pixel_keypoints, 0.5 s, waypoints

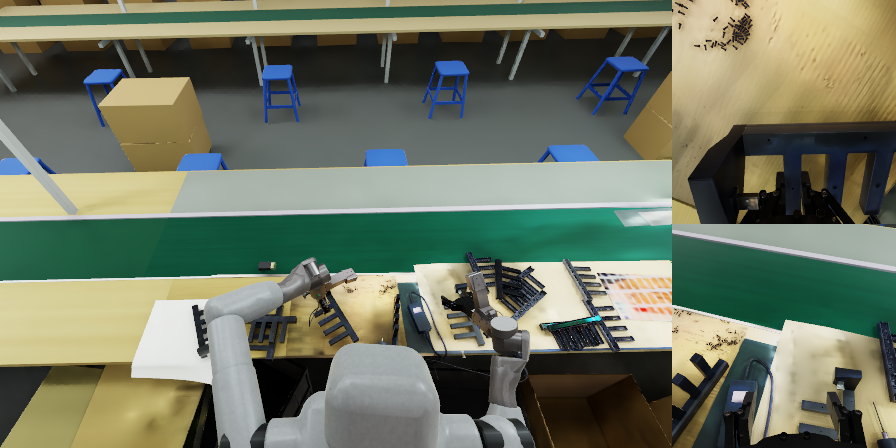R 405 247 1145, -21 -21 96, 96 -23 16, 70. L -45 323 1261, 10 62 78, 49 65 -58, 14. Camera 1217, -2 -66 -75

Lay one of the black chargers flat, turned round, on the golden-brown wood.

R639616517612614523628584512 L486600478490628479490621474
